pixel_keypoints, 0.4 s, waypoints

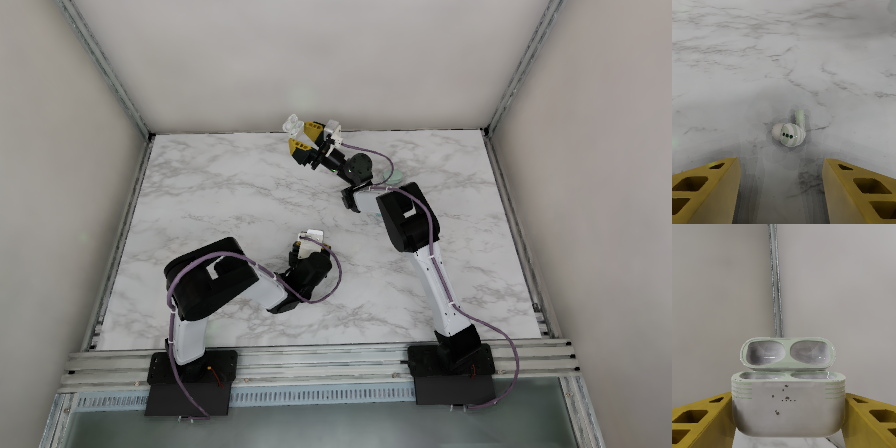R -101 -235 959, -81 -56 -17, 41 -76 50, 58. L -60 59 1020, 12 -54 83, 99 14 -5, 46. Camera 938, 1 -50 -87

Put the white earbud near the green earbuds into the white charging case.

R499406498459373509464359487 L472572499493529496466525496
